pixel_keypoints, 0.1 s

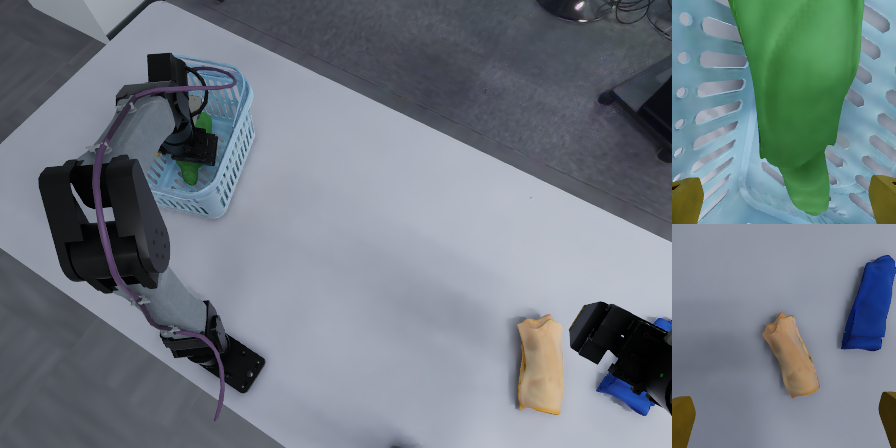R 343 139 472, 27 -5 96, 86 47 -21, 93. L -309 -142 831, -26 14 96, 96 11 24, 79. Camera 803, 0 -38 -92

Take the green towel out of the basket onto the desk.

R855752500 L344353494378391496323382494
